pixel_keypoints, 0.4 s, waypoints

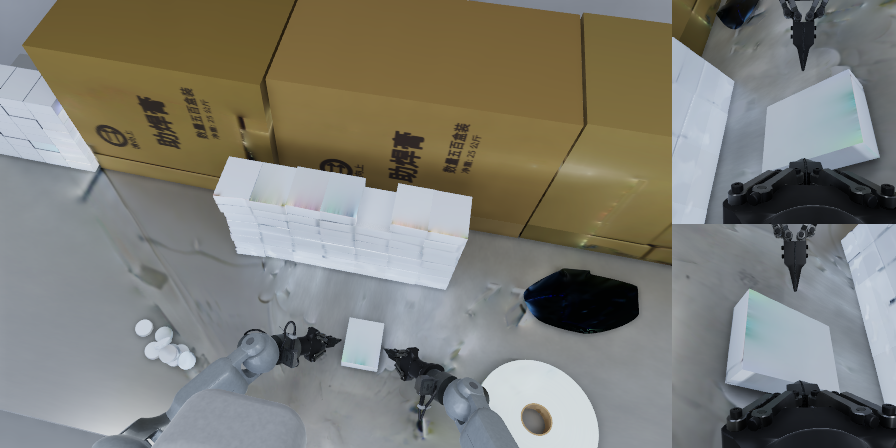R 143 357 1469, -53 -18 83, 15 -98 -11, 2. L 8 333 1483, 73 4 69, -15 98 10, 2. Camera 1511, -1 -52 -86

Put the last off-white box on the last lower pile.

R576714503547696503550681503 L472682503503682503504667502
